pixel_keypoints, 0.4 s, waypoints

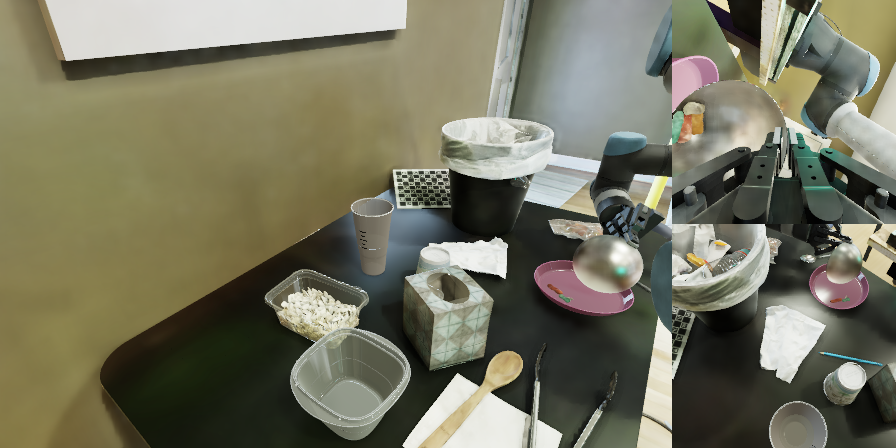R 602 38 789, -40 46 -80, 38 -71 -60, 6. Camera 553, -4 -88 -47

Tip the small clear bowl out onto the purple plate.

R779494498786536493795526498
